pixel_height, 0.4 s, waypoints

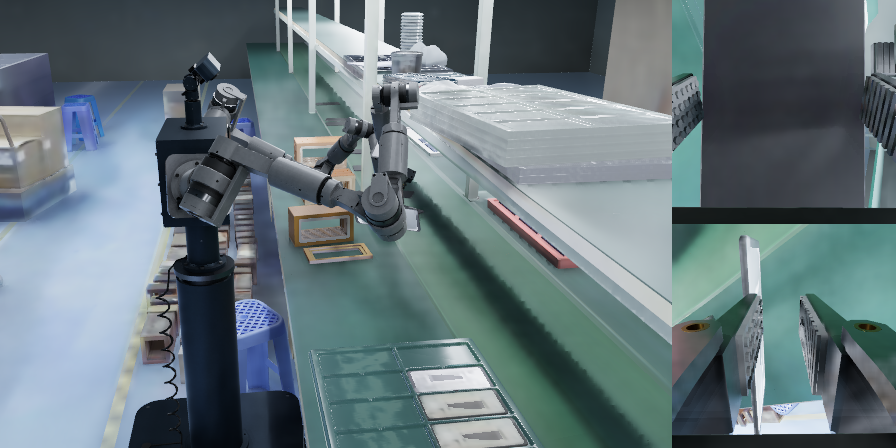R 146 506 1529, 19 87 46, -33 50 -80, 20. L 140 559 1603, 10 46 -88, -18 -86 -47, 78. Camera 829, 0 34 94, 100 0 0

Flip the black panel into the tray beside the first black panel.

R400204311500499500499 L392214270500500500495
